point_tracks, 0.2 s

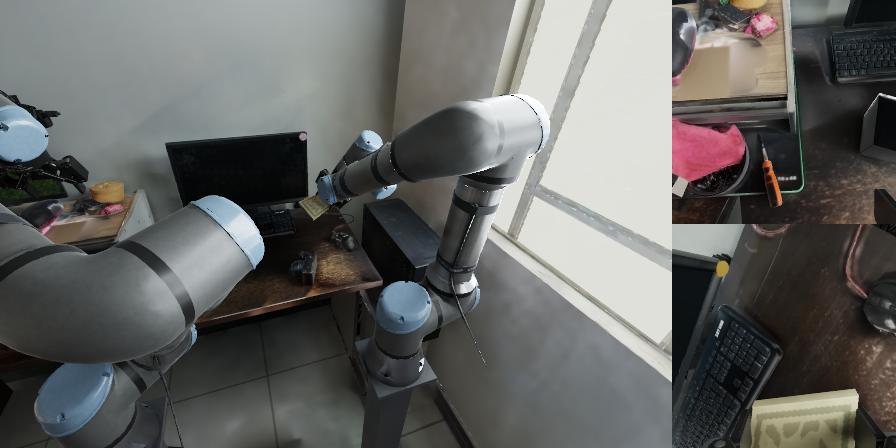R -41 -86 1132, -45 50 74, 65 75 -11, 68. L -629 -70 715, -15 50 86, 96 -14 25, 87. Camera 760, 0 -84 -55
0: (340.0, 180.4, 1.043)
1: (316.9, 191.4, 1.137)
2: (332.6, 209.3, 1.128)
10: (24.8, 157.9, 0.612)
11: (88.6, 190.6, 0.729)
12: (33.3, 196.2, 0.701)

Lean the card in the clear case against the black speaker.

0: (327.3, 184.6, 1.053)
1: (305.9, 199.2, 1.135)
2: (316.0, 207.7, 1.141)
10: (24.7, 157.9, 0.612)
11: (88.6, 190.6, 0.729)
12: (33.3, 196.2, 0.701)
